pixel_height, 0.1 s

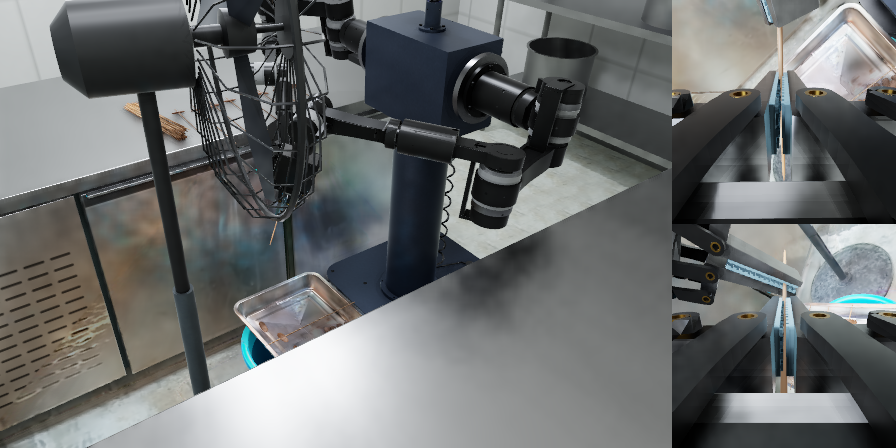R -126 781 1276, 5 61 -79, -66 61 44, 1. L -137 799 1225, -29 91 29, 94 32 -6, 1. Camera 1522, 0 56 83, 100 0 0

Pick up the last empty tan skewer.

R286194741500500500499 L280211722500500500527
